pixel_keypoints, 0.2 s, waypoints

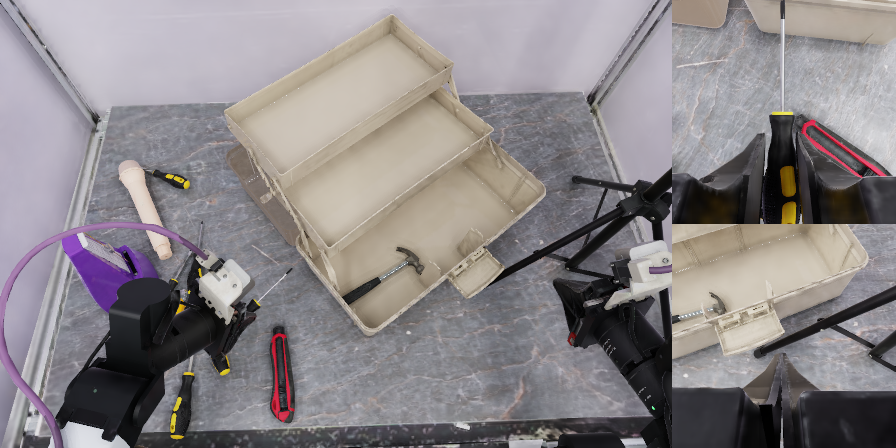R 303 79 624, -25 -67 69, 96 -25 11, 0. L -138 133 713, 59 -30 75, 72 62 -32, 19. Camera 842, -1 -45 -89

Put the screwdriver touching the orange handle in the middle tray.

R785706500718591500732585500 L331657414409615436400600428
